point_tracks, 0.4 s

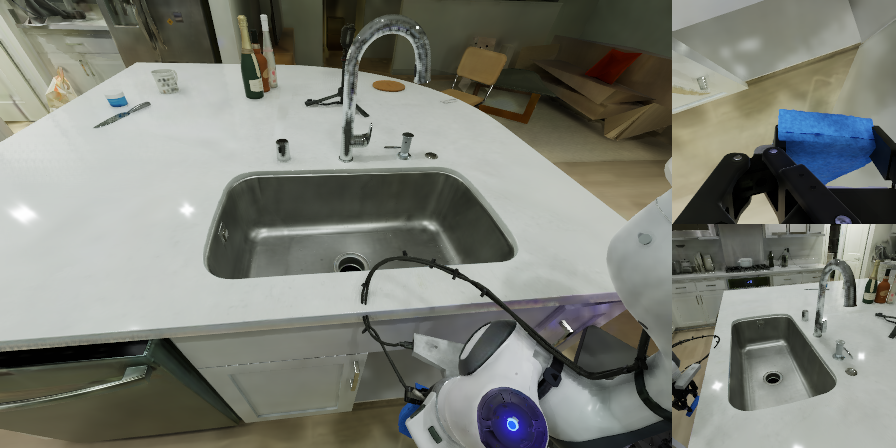R 205 383 589, 4 49 87, 97 18 -15, 62. Camera 1277, 3 -73 -69
0: (447.5, 404.7, 0.484)
1: (411.1, 394.4, 0.595)
2: (449.6, 404.6, 0.583)

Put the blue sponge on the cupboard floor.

0: (431.1, 413.4, 0.541)
1: (407.2, 403.4, 0.649)
2: (424.9, 405.6, 0.647)
